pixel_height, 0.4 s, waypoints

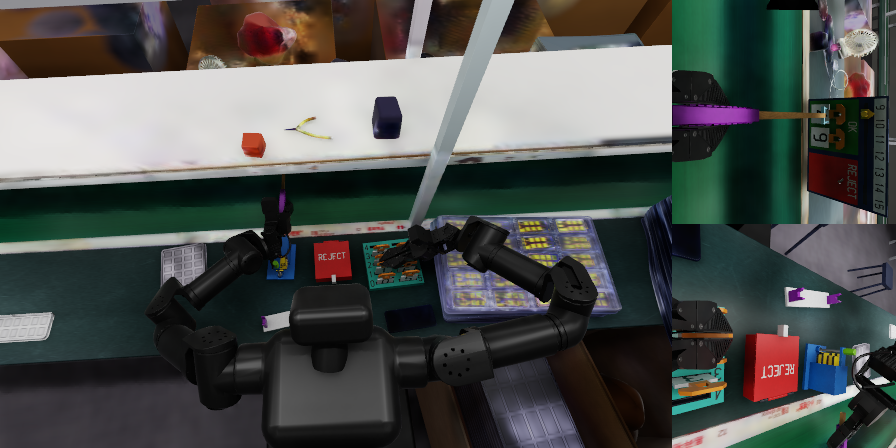R 139 1153 464, -71 70 -8, -12 0 99, 5. L -212 1184 705, -3 55 84, 100 0 3, 20. Camera 1274, -1 89 46, 100 2 0

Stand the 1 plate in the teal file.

R385263114500500500495 L283204090500500500480
